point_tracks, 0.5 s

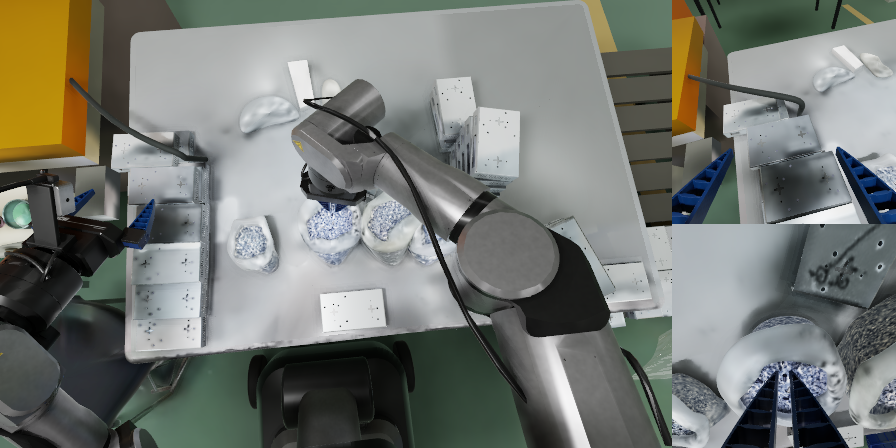R -7 -33 700, -4 33 94, 99 16 -2, 10. L -367 -38 561, 11 -68 72, 99 16 0, 101. Camera 754, 1 -18 -98
0: (334.5, 183.2, 0.586)
1: (325.6, 207.3, 0.700)
2: (339.8, 209.5, 0.699)
10: (70.9, 254.2, 0.474)
11: (155.0, 207.3, 0.561)
12: (84.6, 195.6, 0.561)

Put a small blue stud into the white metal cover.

0: (334.4, 186.1, 0.592)
1: (326.0, 209.6, 0.706)
2: (339.7, 211.7, 0.705)
